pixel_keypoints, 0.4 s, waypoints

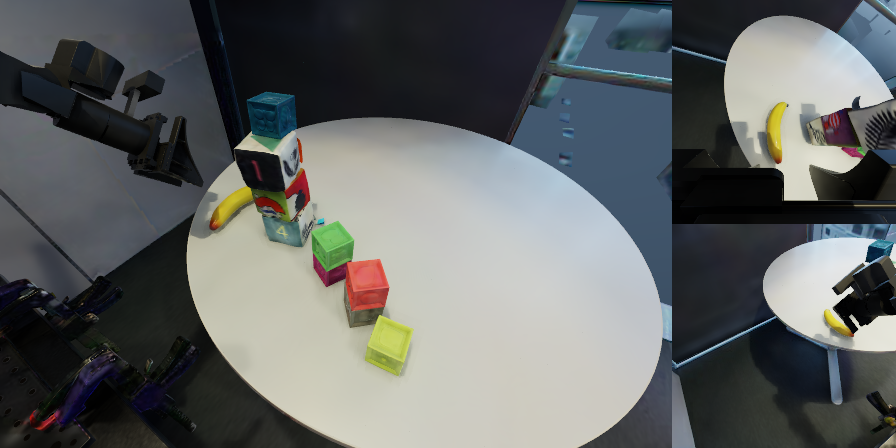R -289 -81 553, 54 21 81, 82 8 -57, 74. Camera 458, 1 -72 -70

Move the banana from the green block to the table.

R272389479336426484361426481
